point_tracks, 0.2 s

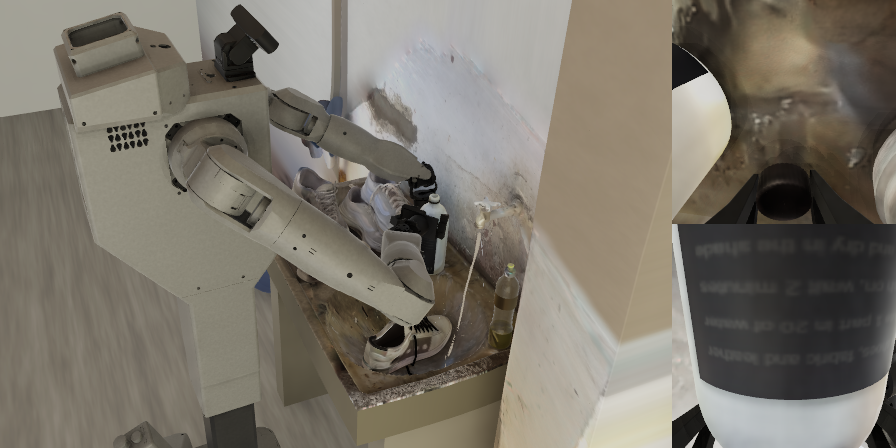R 270 -28 2101, 50 -33 80, -86 -29 42, 85. L 273 51 2267, 12 91 41, -35 -34 87, 31. Base. Head 0 52. Camera 1352, 0 -83 -56
0: (414.3, 228.6, 2.006)
1: (449.5, 219.5, 2.079)
2: (415.2, 208.9, 2.123)
10: (423.4, 204.5, 2.219)
11: (422.4, 237.9, 2.290)
12: (430.1, 244.0, 2.245)
base: (0.000, 0.000, 0.000)
head: (0.000, 0.901)

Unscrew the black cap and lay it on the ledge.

0: (414.3, 228.6, 2.006)
1: (447.7, 219.0, 2.082)
2: (416.9, 209.5, 2.121)
10: (424.1, 205.6, 2.221)
11: (425.4, 240.6, 2.279)
12: (428.5, 243.0, 2.262)
